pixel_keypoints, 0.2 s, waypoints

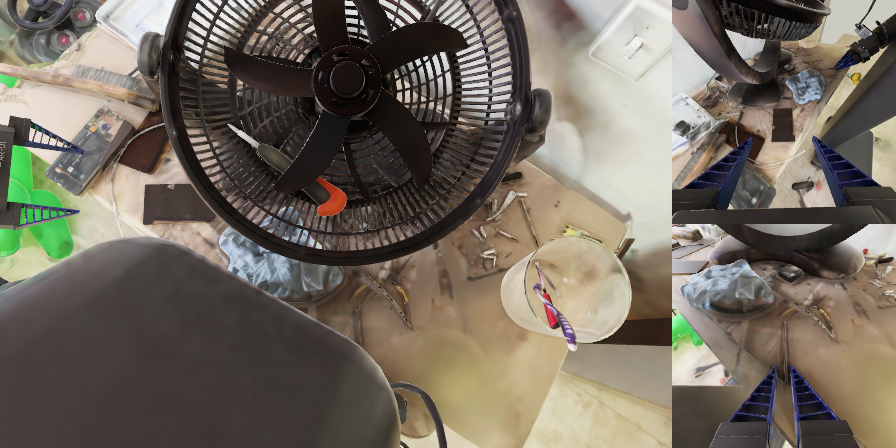R 40 224 830, -7 -61 79, 100 -8 2, 21. L -378 -63 743, 85 9 52, 2 98 -21, 89. Camera 868, 0 -21 -98

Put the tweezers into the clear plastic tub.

R533809499513708500535706500 L144417500238492499244380501
